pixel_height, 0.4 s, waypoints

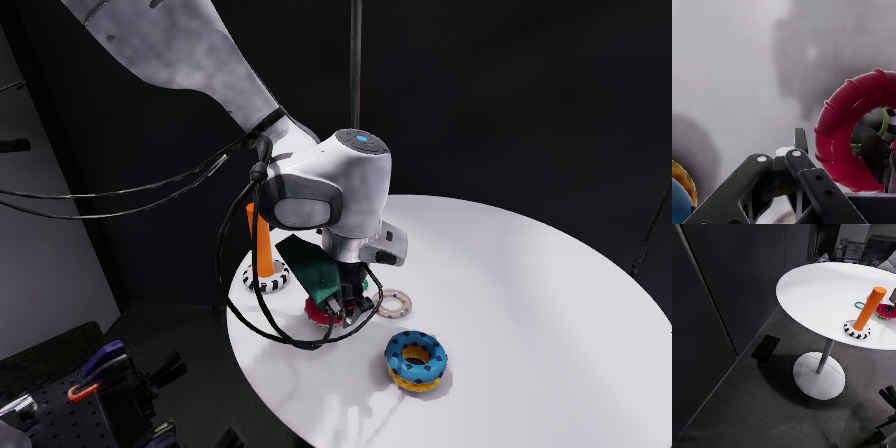R 0 454 484, -9 98 15, -52 -18 83, 45. Camera 494, -1 48 88, 100 2 0

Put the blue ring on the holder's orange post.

R340312042500501500499
